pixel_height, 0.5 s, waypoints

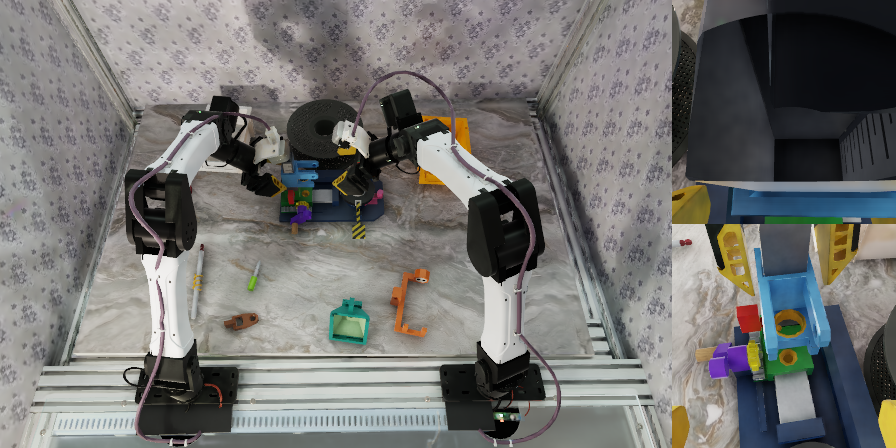R -1 782 587, -80 59 12, 14 -1 99, 80. L -139 844 612, 73 68 2, 1 2 -100, 64. Camera 947, -1 87 49, 100 1 0

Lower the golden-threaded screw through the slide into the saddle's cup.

R341167165500500500500 L266169138498497499495
